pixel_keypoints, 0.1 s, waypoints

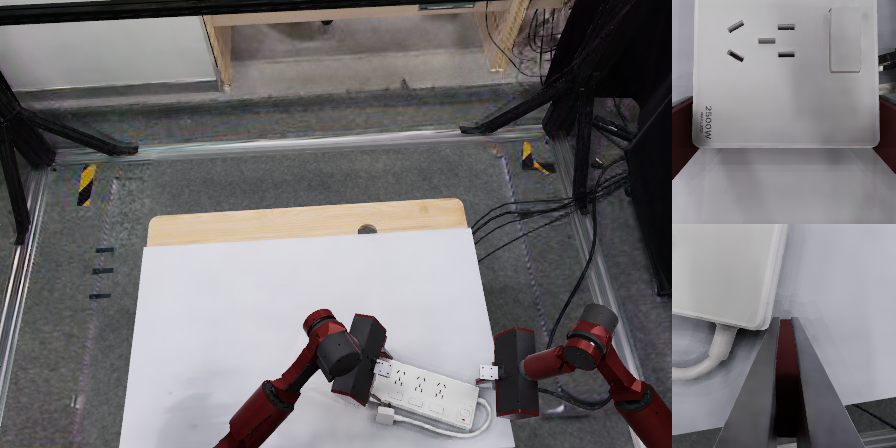R 309 332 1152, -33 41 85, 11 -88 46, 0. L 93 323 1160, 42 52 74, -31 85 -43, 85. Camera 1203, -1 -46 -89

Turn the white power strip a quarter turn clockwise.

R680730498645751498645737498 L521698500537762501549693499
